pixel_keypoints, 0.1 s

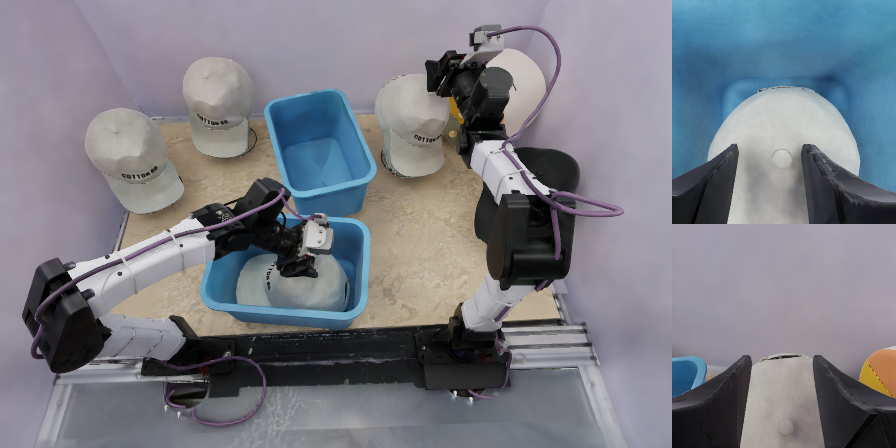R 228 -354 819, -24 -90 36, 96 -17 23, 46. L -42 83 794, 78 38 50, -12 87 -47, 46. Camera 893, -1 -50 -87

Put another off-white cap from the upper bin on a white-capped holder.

R623323500591260501616257499 L435537508480592500486545506
